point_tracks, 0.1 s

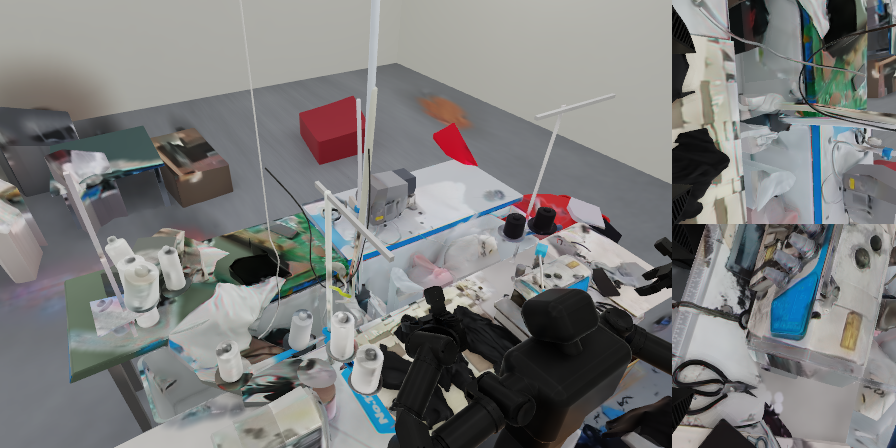R 1081 224 1510, -39 43 81, 70 -43 57, 94. L 259 304 1382, -30 1 96, 93 -24 29, 94. Camera 1371, 0 -80 -61
0: (671.1, 275.1, 1.413)
1: (631.6, 294.6, 1.478)
2: (641.1, 278.3, 1.543)
10: (433.4, 324.5, 1.268)
11: (429.5, 311.2, 1.399)
12: (399.2, 321.8, 1.366)

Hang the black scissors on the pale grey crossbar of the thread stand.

0: (671.2, 275.1, 1.413)
1: (631.8, 294.5, 1.478)
2: (641.1, 278.4, 1.542)
